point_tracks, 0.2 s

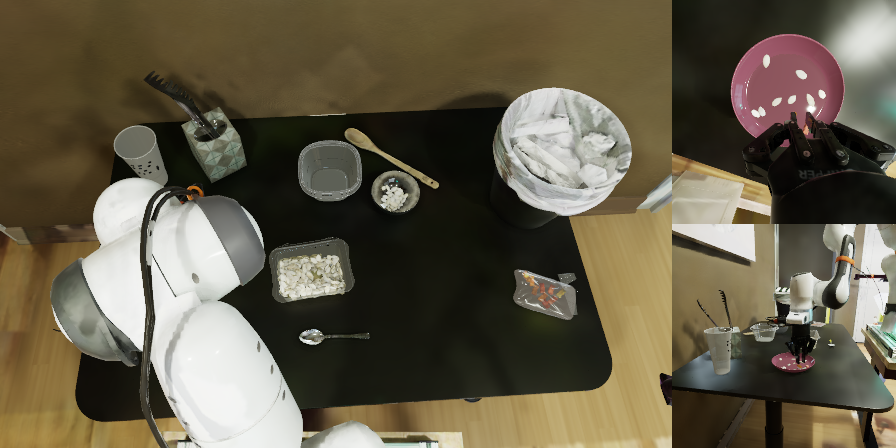R -357 131 1171, 1 46 89, 59 71 -38, 24. Camera 1137, 0 -45 -89
0: (169.7, 259.1, 1.065)
1: (181.2, 272.3, 1.180)
2: (189.9, 286.2, 1.163)

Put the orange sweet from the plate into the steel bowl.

0: (171.7, 258.0, 1.081)
1: (182.2, 270.5, 1.196)
2: (191.1, 284.0, 1.181)
